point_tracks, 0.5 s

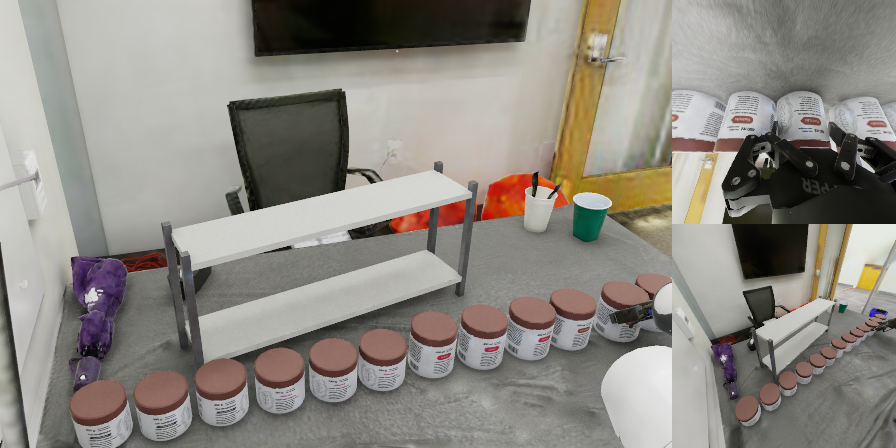R 629 195 1286, -25 30 92, -94 15 -30, 86. Camera 843, 0 -88 -48
0: (671.0, 305.2, 1.176)
1: (647.8, 309.9, 1.302)
2: (608.6, 319.7, 1.270)

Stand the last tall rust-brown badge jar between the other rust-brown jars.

0: (662.3, 305.9, 1.182)
1: (639.1, 310.8, 1.309)
2: (600.1, 321.4, 1.274)
